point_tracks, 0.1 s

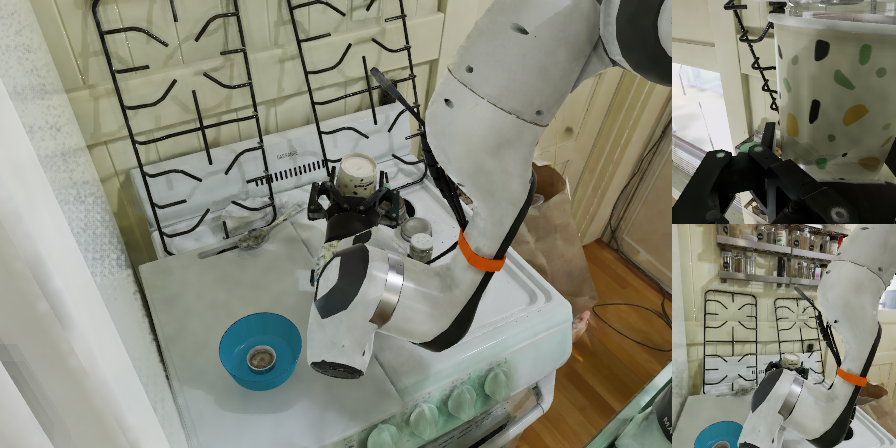R 36 -84 847, 11 -77 63, -99 -10 6, 75. Camera 681, 0 -74 -67
0: (350.9, 229.5, 0.771)
1: (386.4, 175.8, 0.844)
2: (329.3, 170.6, 0.849)

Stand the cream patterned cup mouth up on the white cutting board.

0: (350.8, 233.9, 0.775)
1: (385.7, 179.4, 0.847)
2: (329.8, 174.4, 0.853)
